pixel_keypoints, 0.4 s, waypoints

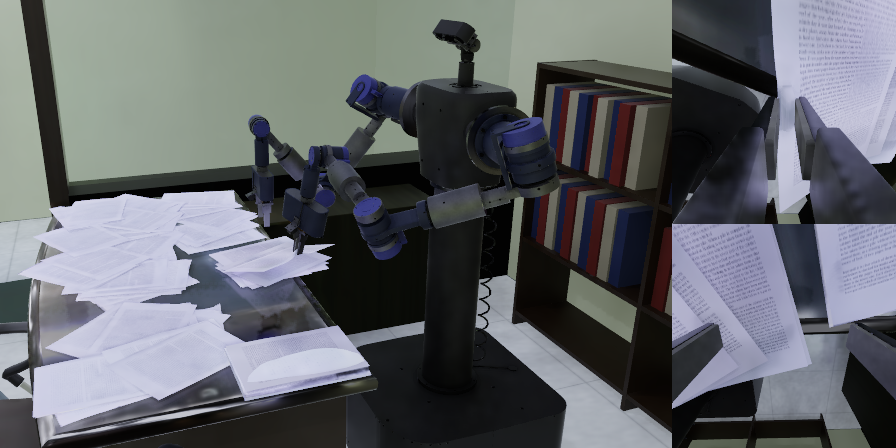R -247 -20 2334, -1 94 34, -31 -33 89, 90. L -114 75 2058, -17 86 49, -69 -46 56, 10. Camera 881, 0 -94 -34

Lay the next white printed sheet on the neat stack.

R428441500 L449510432444562434448567435
